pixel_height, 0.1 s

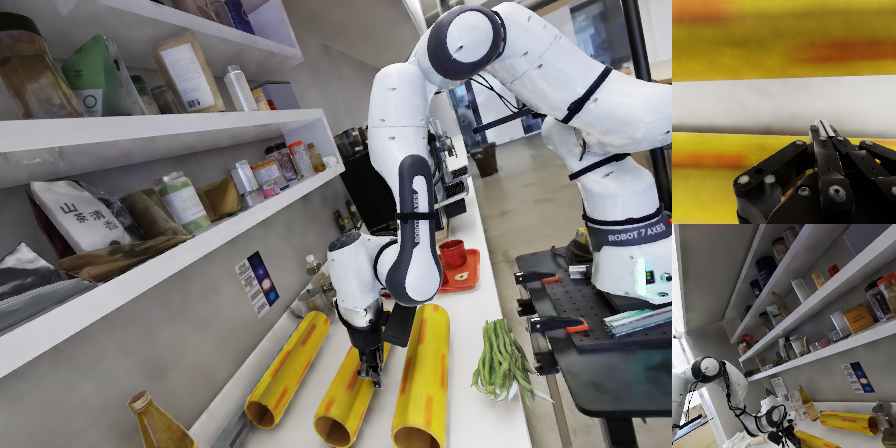R -96 497 619, -15 99 5, -39 -1 -92, 0. Camera 543, -8 20 98, 93 37 0

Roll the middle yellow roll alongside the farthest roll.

R365376043501500498501
